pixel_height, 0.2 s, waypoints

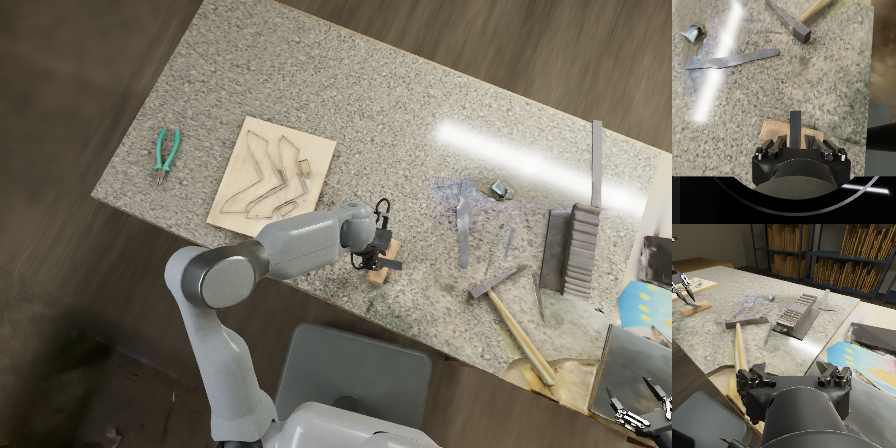R 665 1238 -66, -21 58 78, 96 -1 26, 89. L 121 1318 235, 33 94 -7, -22 0 -98, 33. Camera 1372, 0 97 24, 100 0 0

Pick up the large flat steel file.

L383260056500501500501
